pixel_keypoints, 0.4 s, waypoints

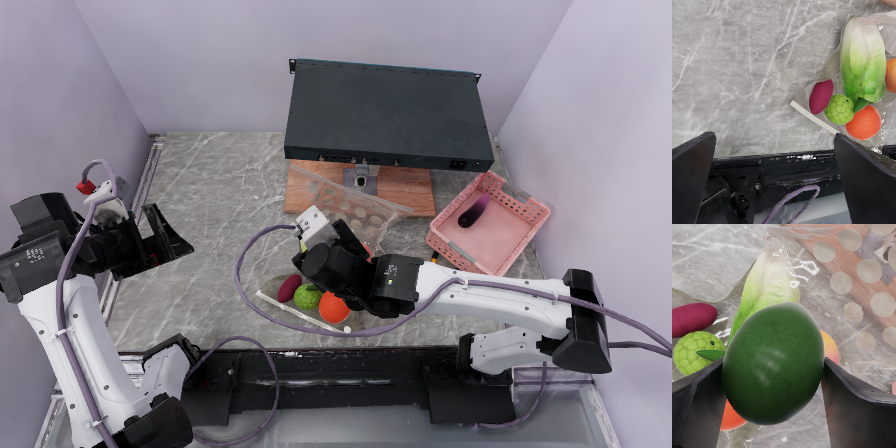R -13 63 719, -37 -36 85, 76 -64 6, 65. L -315 55 654, 24 -18 95, 90 -32 -29, 88. Camera 855, 2 -52 -86

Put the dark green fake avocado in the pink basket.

R598568458561540481582534483 L279573500356530499311556501
